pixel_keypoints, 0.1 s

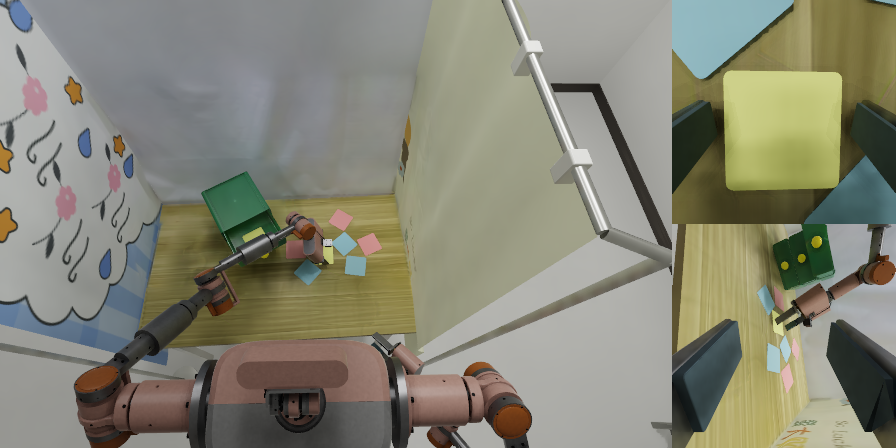R 124 367 1153, -65 -52 55, 9 -78 -62, 47. L -44 112 1447, 33 44 83, 5 87 -48, 78. Camera 1373, 2 -44 -90

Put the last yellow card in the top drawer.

R567718500537684497540668502 L477523502489559502488525502
